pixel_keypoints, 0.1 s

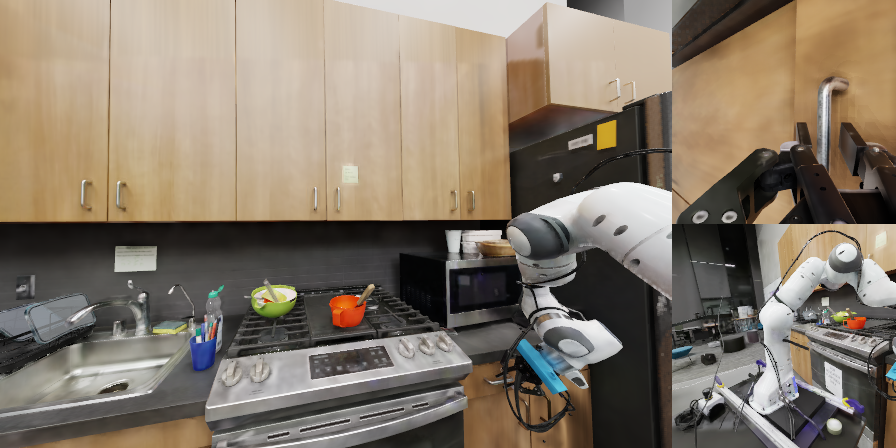R 592 553 745, -47 74 47, -18 -61 77, 28. Camera 605, -1 -100 3

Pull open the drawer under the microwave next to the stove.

R698712504671743512662724501
